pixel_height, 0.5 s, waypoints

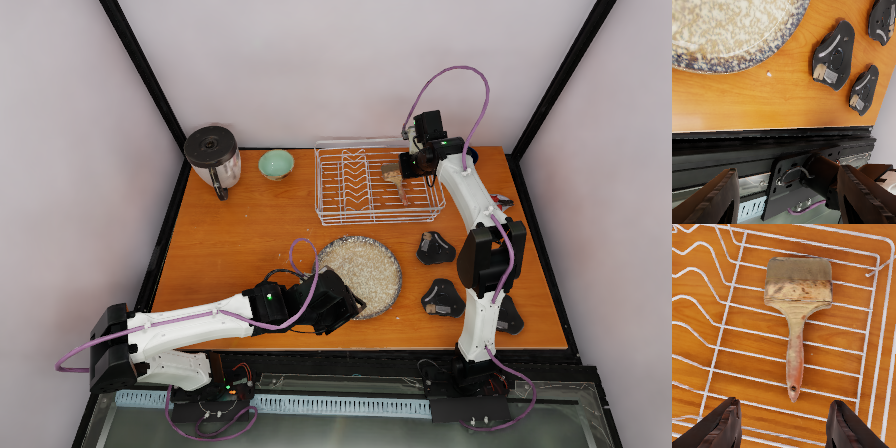R 189 766 670, -12 82 55, 98 1 19, 36. L 23 796 276, 63 74 23, 70 -67 26, 45. Camera 967, -2 84 54, 100 2 0

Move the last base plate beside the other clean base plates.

R410168196500500501501 L354311171500500500501
